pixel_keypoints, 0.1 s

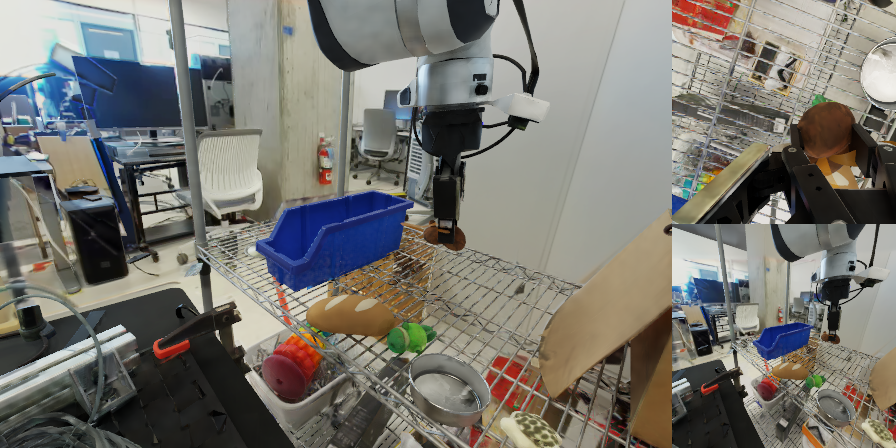R 161 9 472, 8 95 31, -40 32 -86, 40. Camera 352, 4 -94 -35

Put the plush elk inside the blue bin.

R561355613564470559560475637
